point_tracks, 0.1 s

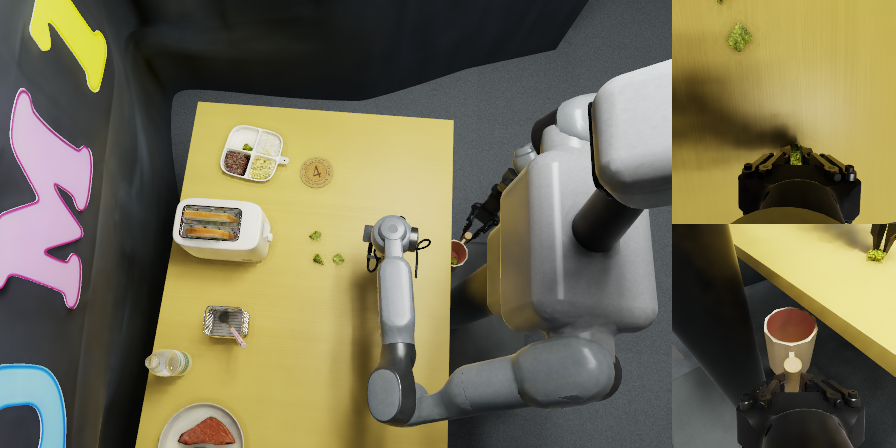R 395 45 1522, -45 72 53, -77 -61 19, 22. L 165 51 1421, 9 9 99, 14 -99 8, 16. Camera 1391, 0 -28 -96
0: (489.2, 209.8, 1.459)
1: (470.9, 243.1, 1.518)
2: (459.7, 234.5, 1.526)
10: (394.7, 239.3, 1.302)
11: (394.5, 235.7, 1.423)
12: (392.9, 248.0, 1.420)

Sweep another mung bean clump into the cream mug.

0: (489.2, 209.8, 1.459)
1: (468.0, 240.8, 1.520)
2: (462.7, 236.7, 1.524)
10: (405.4, 240.5, 1.301)
11: (406.5, 236.9, 1.421)
12: (404.9, 249.4, 1.418)
